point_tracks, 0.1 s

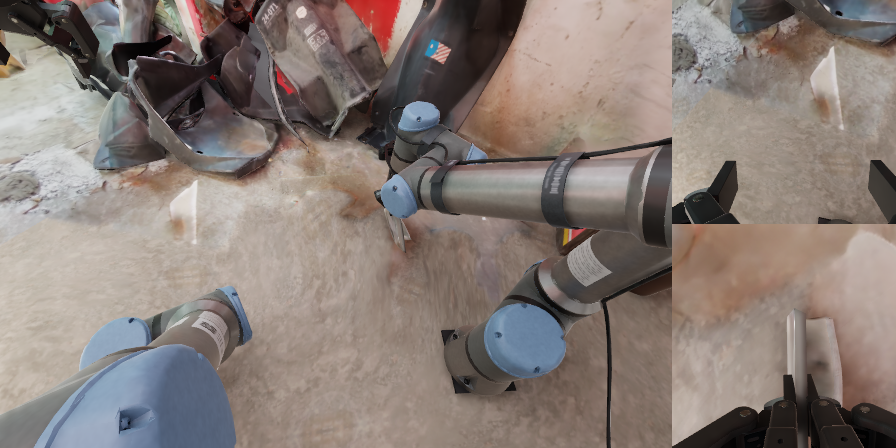R 164 -39 852, -2 59 81, 98 -14 13, 7. L -406 -221 420, -31 31 90, 95 4 31, 87. Camera 749, 3 -56 -83
0: (401.7, 181.1, 0.755)
1: (388.7, 211.1, 0.850)
2: (397.6, 209.9, 0.854)
10: (-15.6, -22.4, 0.312)
11: (94.1, 75.0, 0.436)
12: (-0.5, 59.4, 0.403)

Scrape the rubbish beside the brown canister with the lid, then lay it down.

0: (404.0, 181.0, 0.755)
1: (391.9, 210.9, 0.851)
2: (398.6, 210.0, 0.853)
10: (-15.6, -22.3, 0.312)
11: (94.4, 75.0, 0.436)
12: (-0.9, 59.3, 0.403)
